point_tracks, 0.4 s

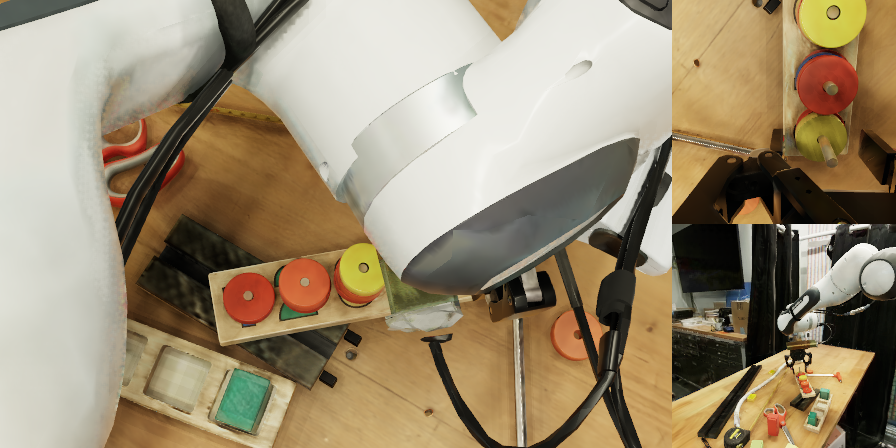R 102 20 655, -7 36 93, -19 -92 34, 54. Camera 677, 0 -27 -96
0: (520.8, 185.6, 0.543)
1: (490.1, 300.6, 0.642)
2: (465.7, 204.7, 0.667)

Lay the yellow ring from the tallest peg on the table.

0: (520.2, 186.2, 0.541)
1: (489.2, 301.2, 0.640)
2: (464.4, 205.0, 0.665)
